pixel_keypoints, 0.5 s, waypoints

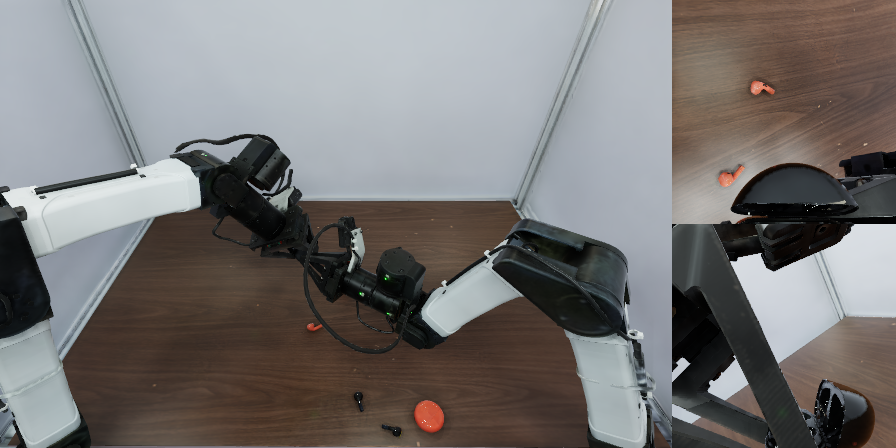R -52 68 675, -86 -37 35, 44 -18 88, 20. L -63 50 671, 52 51 68, 85 -25 -47, 50. Camera 654, 0 -77 -63

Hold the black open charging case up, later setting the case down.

R528593501469557507477550496 L421485488482529484447543494
